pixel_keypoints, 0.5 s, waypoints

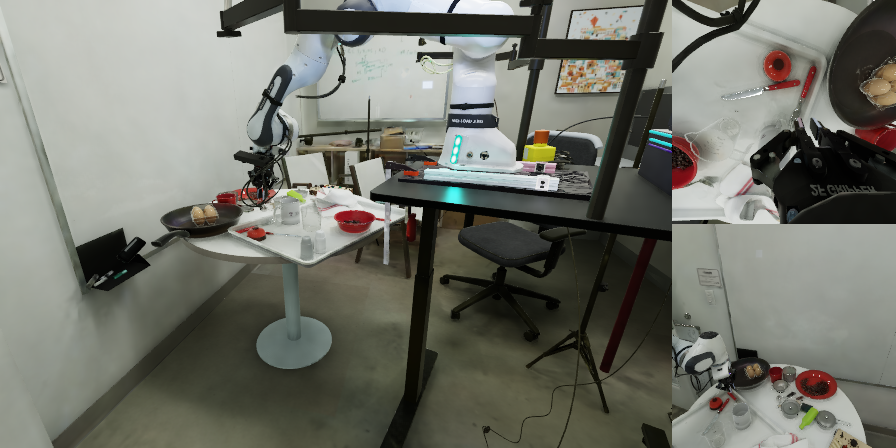R -285 -111 1258, -14 91 40, -90 -29 34, 16. Camera 473, -1 -94 -35

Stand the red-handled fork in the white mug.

R427447524426490529422486529
